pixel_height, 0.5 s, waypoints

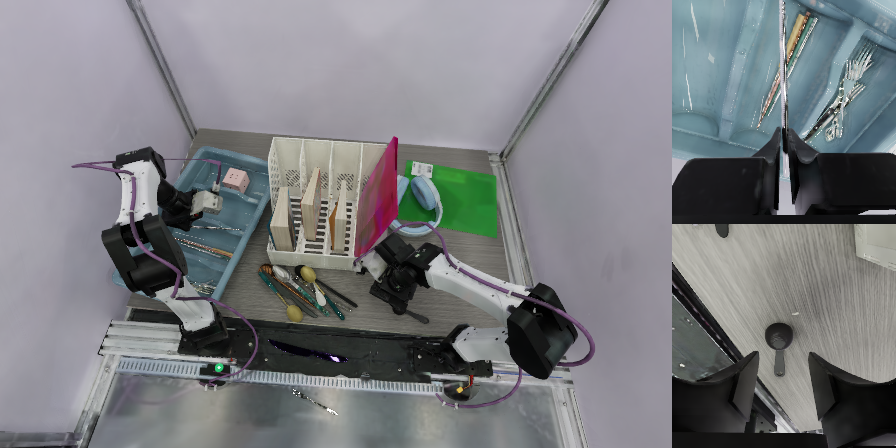R 182 913 318, -18 98 10, 43 -1 90, 53. L -389 823 482, 30 95 1, 10 -2 -99, 6. Camera 978, 1 86 51, 100 -2 0

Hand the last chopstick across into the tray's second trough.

R401301052495499495501 L188235091482500486494
